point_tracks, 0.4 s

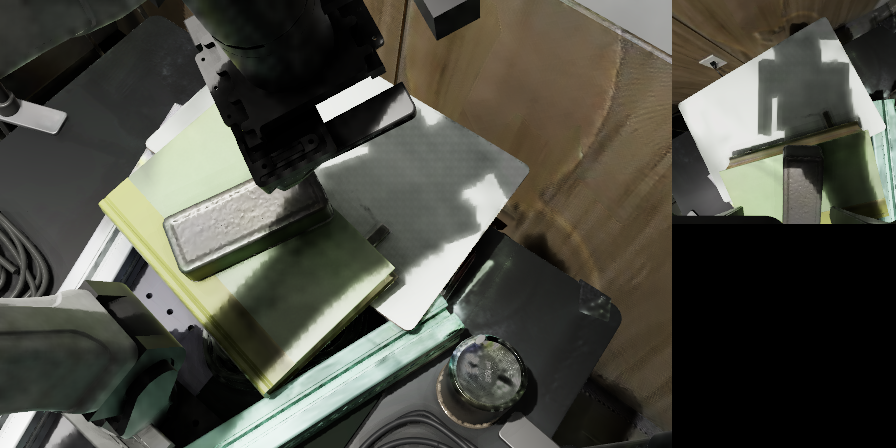R -50 -62 476, 20 20 96, 42 87 -27, 74. Camera 586, 1 -46 -89
0: (194.1, 59.1, 0.361)
1: (237.6, 78.0, 0.489)
2: (291.1, 191.6, 0.464)

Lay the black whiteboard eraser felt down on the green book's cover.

0: (190.5, 56.6, 0.358)
1: (233.8, 75.7, 0.486)
2: (287.2, 190.2, 0.462)
